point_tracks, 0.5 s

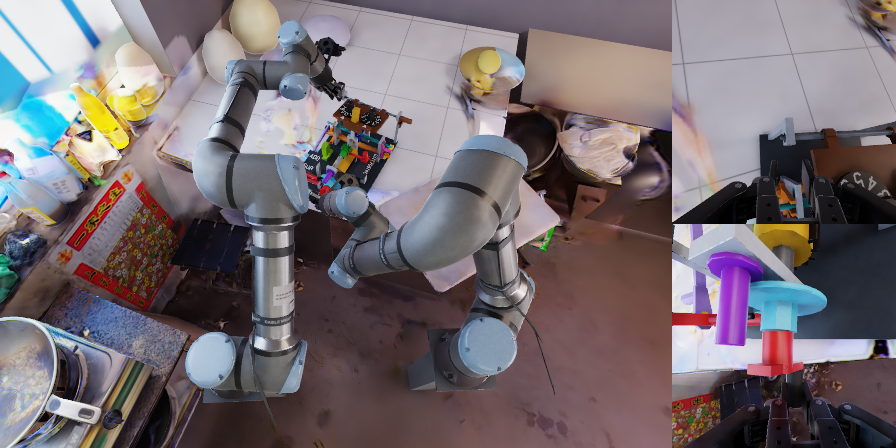R -53 -61 1201, -32 -1 95, 79 55 27, 17. L 0 -436 1234, 39 22 89, 81 38 -45, 27. Camera 1068, -2 -47 -89
0: (331.0, 204.2, 1.087)
1: (315.5, 202.7, 1.196)
2: (324.4, 208.9, 1.206)
10: (321.0, 75.7, 1.127)
11: (341.5, 98.0, 1.224)
12: (330.4, 94.9, 1.245)

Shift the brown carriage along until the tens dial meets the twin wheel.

0: (331.1, 204.1, 1.087)
1: (317.5, 204.0, 1.198)
2: (322.4, 207.4, 1.204)
10: (321.7, 78.0, 1.135)
11: (341.9, 100.1, 1.232)
12: (330.9, 97.0, 1.253)
